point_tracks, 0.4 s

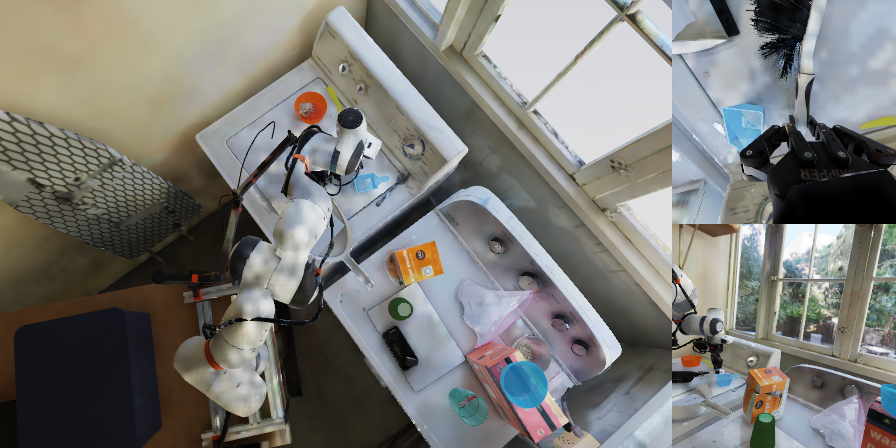R 64 -230 1372, 8 16 98, -32 -93 17, 26. Camera 1345, 1 -20 -98
0: (352.8, 147.3, 1.254)
1: (356.2, 165.0, 1.368)
2: (351.9, 153.4, 1.376)

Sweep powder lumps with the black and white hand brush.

0: (353.2, 145.2, 1.276)
1: (356.2, 159.6, 1.392)
2: (354.4, 154.7, 1.395)
